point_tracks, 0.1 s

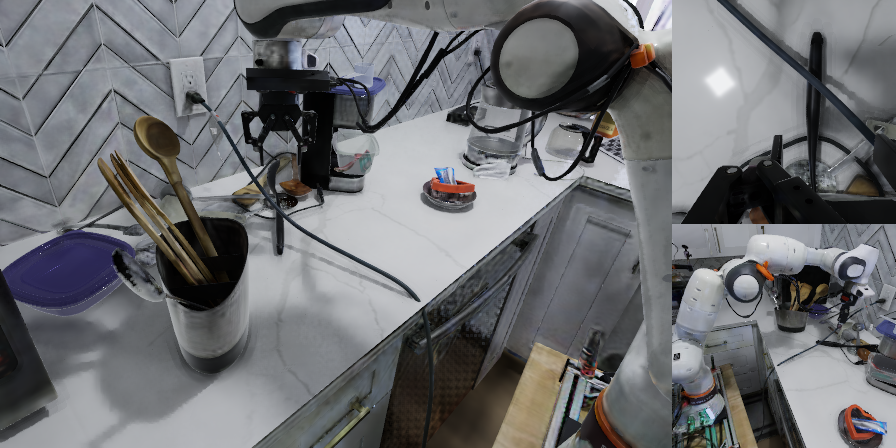R -109 -122 811, -3 92 40, -98 5 -18, 68. Camera 483, 6 -85 -53
0: (279.1, 99.2, 0.762)
1: (303.0, 161.8, 0.818)
2: (258.0, 162.7, 0.803)

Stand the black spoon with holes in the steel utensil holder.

0: (276.2, 103.0, 0.806)
1: (295.6, 162.0, 0.862)
2: (260.7, 163.2, 0.847)
